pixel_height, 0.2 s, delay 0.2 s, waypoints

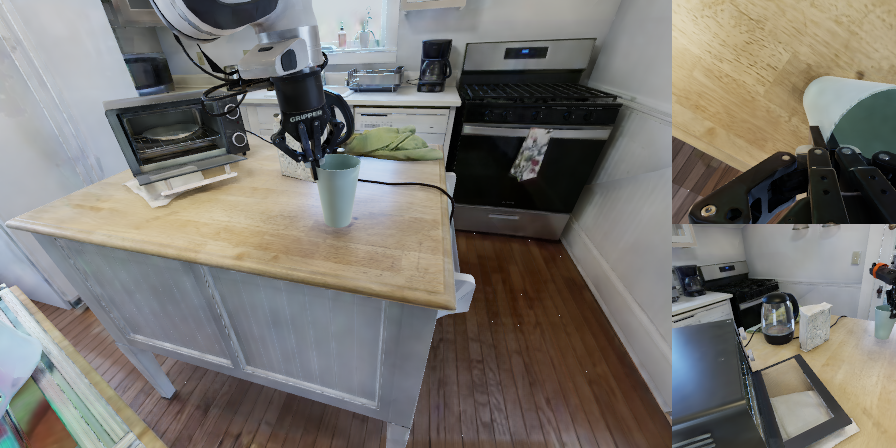R -45 200 485, 10 99 3, 94 -11 33, 3. Camera 336, -2 55 84, 100 4 0

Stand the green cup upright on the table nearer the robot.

R321180117501500499497
